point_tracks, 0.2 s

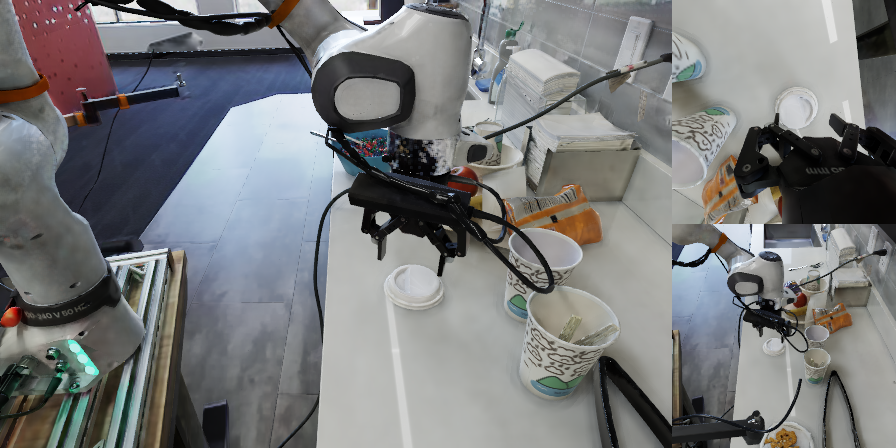R 113 63 623, 2 84 55, -90 -22 37, 89. Camera 446, -4 -83 -55
0: (417.4, 196.0, 0.557)
1: (446.7, 275.0, 0.603)
2: (376.9, 256.5, 0.643)

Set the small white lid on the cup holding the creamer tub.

0: (419.9, 209.2, 0.565)
1: (449.5, 285.7, 0.611)
2: (380.2, 267.3, 0.652)
